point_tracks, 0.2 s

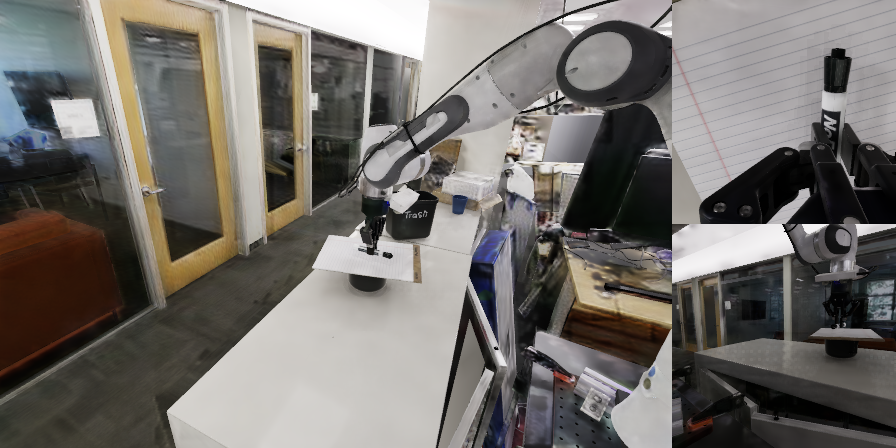R 104 74 943, -3 93 37, -48 31 -82, 16. Camera 565, 3 -92 -40
0: (374.8, 210.3, 0.899)
1: (374.3, 247.2, 0.958)
2: (369.4, 251.8, 0.929)

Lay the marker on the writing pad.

0: (372.7, 213.9, 0.913)
1: (371.1, 250.4, 0.969)
2: (368.5, 253.1, 0.952)
